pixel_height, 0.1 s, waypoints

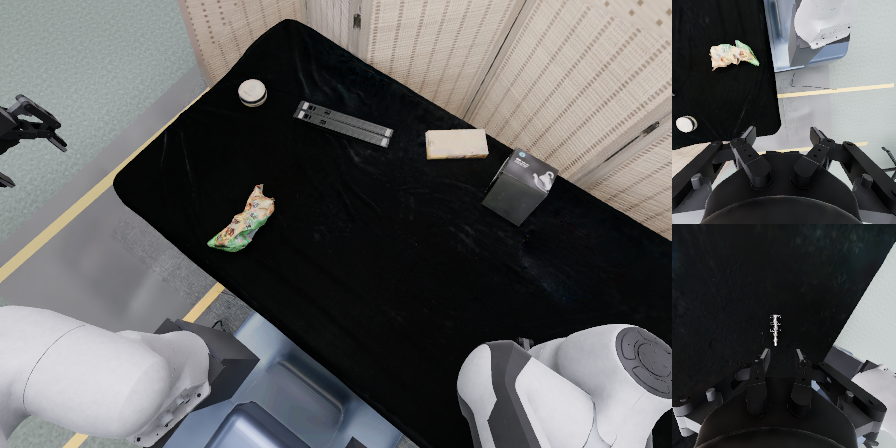R 301 704 -39, -3 99 -12, -20 -12 -97, 40. L -485 507 298, 0 100 -1, -70 0 -71, 85. Camera 821, 0 93 36, 100 0 0

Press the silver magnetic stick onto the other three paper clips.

R505385120501499500499 L035164314500499501501
